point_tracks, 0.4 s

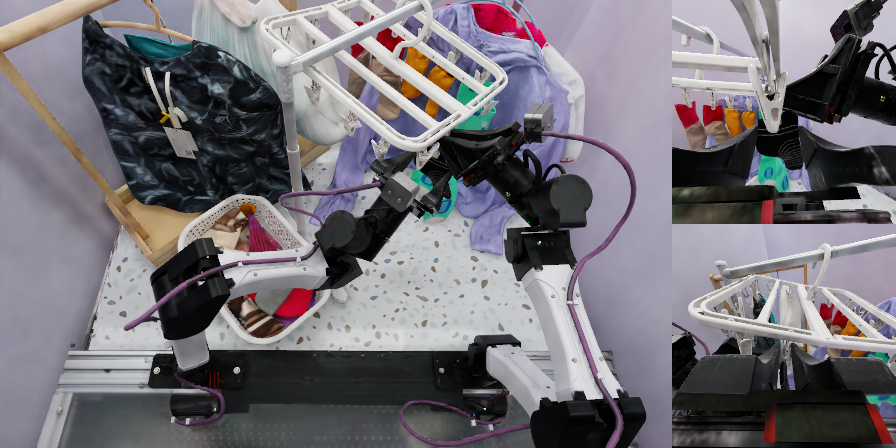R 177 -143 680, -69 -73 3, 65 -59 48, 16. L 162 -105 714, 59 -80 -12, 75 60 -29, 65. Camera 957, 1 -49 -87
0: (497.1, 189.4, 0.677)
1: (439.3, 141.2, 0.672)
2: (451.1, 130.2, 0.689)
10: (388.7, 218.5, 0.728)
11: (452.3, 176.0, 0.701)
12: (411.4, 148.1, 0.726)

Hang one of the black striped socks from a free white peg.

0: (497.2, 189.4, 0.676)
1: (442.0, 138.7, 0.675)
2: (448.5, 132.6, 0.685)
10: (389.3, 218.0, 0.733)
11: (449.8, 173.9, 0.709)
12: (414.2, 149.8, 0.730)
